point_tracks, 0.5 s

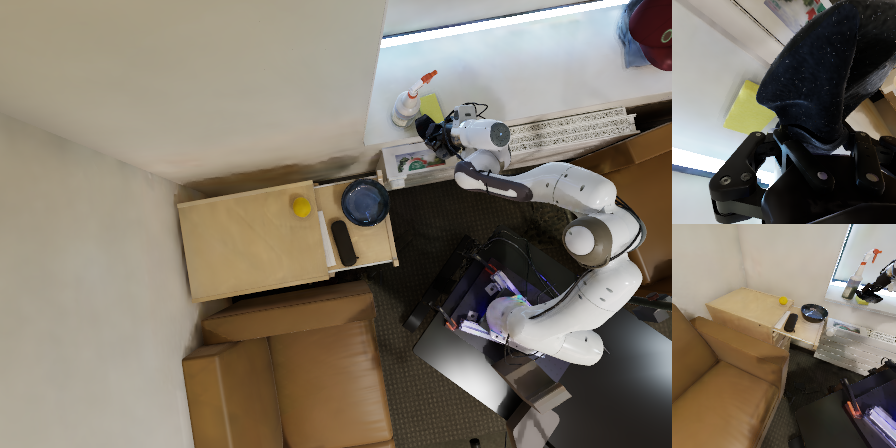R 343 -330 1469, -37 -22 90, -64 76 -8, 63. Camera 1579, -2 -6 -100
0: (451.6, 133.4, 1.361)
1: (437.9, 124.2, 1.472)
2: (423.7, 141.3, 1.466)

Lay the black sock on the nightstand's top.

0: (415.2, 165.6, 1.354)
1: (402.6, 157.8, 1.465)
2: (394.7, 166.7, 1.463)
